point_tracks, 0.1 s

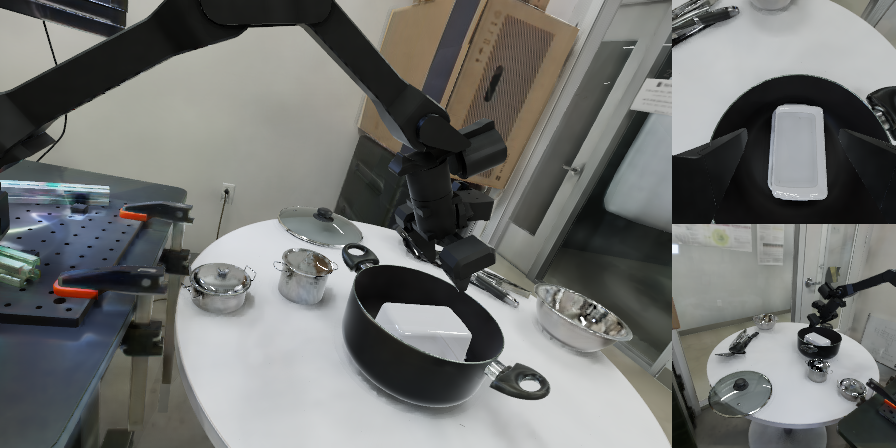R 173 73 572, 29 82 49, 28 42 -86, 85. Camera 391, 27 -89 -36
0: (432.9, 206.0, 0.513)
1: (428.5, 253.5, 0.618)
2: (464.5, 288.9, 0.527)

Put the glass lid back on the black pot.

0: (409.7, 200.3, 0.607)
1: (408.8, 236.0, 0.719)
2: (443.3, 263.8, 0.636)
